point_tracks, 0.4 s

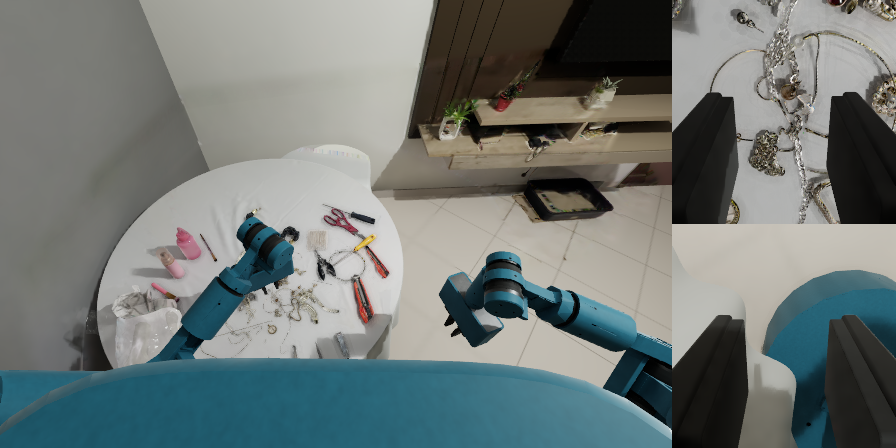R 301 267 748, 0 65 76, 34 71 -61, 21. L -186 177 821, -6 55 83, 88 -36 30, 25. Base. Head 0 50. Camera 833, 1 -64 -76
0: (469.2, 307.3, 0.657)
1: (448.4, 320.2, 0.761)
2: (457.7, 335.2, 0.736)
10: (263.9, 268.7, 0.721)
11: (277.8, 283.2, 0.828)
12: (262.5, 290.1, 0.814)
base: (0.000, 0.000, 0.000)
head: (0.000, 0.873)

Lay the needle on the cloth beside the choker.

0: (469.1, 307.4, 0.657)
1: (448.5, 320.4, 0.761)
2: (457.6, 335.0, 0.736)
10: (305.2, 261.7, 0.760)
11: (309.8, 275.8, 0.868)
12: (300.4, 287.0, 0.845)
head: (0.000, 0.870)
